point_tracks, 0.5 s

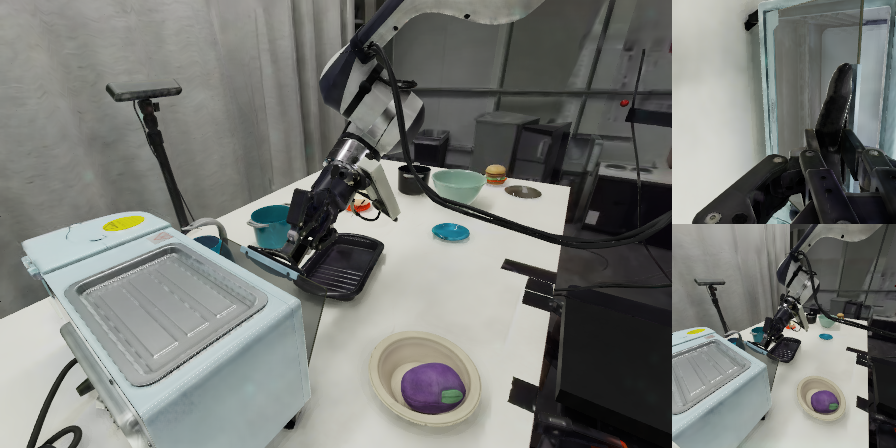R -70 48 536, -49 80 -35, -37 -56 -74, 24. Camera 452, -3 -89 -46
0: (329.5, 196.9, 0.578)
1: (299.3, 259.9, 0.552)
2: (286.7, 246.7, 0.520)

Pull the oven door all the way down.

0: (338.7, 215.8, 0.634)
1: (312.5, 274.4, 0.615)
2: (301.2, 264.2, 0.580)
